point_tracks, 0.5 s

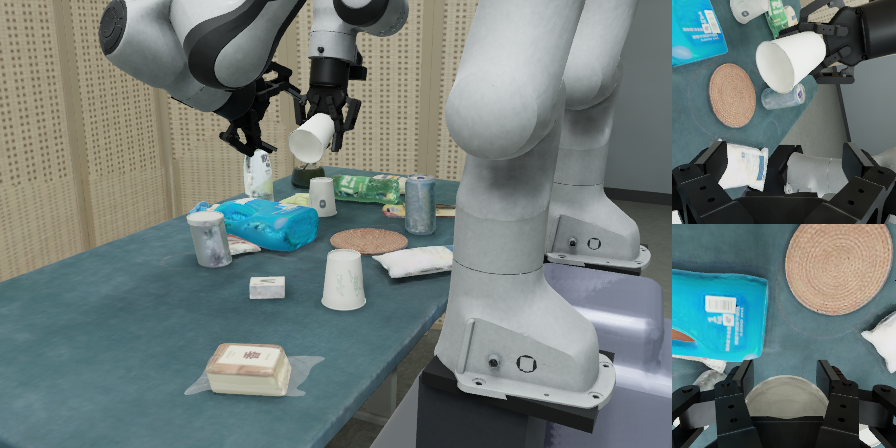R -26 -158 1220, -10 99 12, 91 14 -40, 47. L -84 -165 1009, 56 22 80, 44 -90 -6, 85. Camera 428, 0 -95 -30
0: (329.0, 79.6, 1.206)
1: (307.4, 140.9, 1.233)
2: (338.5, 144.0, 1.207)
10: (232.1, 92.8, 0.912)
11: (297.7, 91.7, 1.006)
12: (269.5, 151.1, 1.012)

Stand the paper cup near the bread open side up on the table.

0: (323.2, 78.9, 1.177)
1: (292.0, 137.2, 1.171)
2: (324.3, 140.7, 1.144)
10: (245.1, 110.2, 0.920)
11: (296.0, 90.8, 1.021)
12: (283.7, 154.6, 1.030)
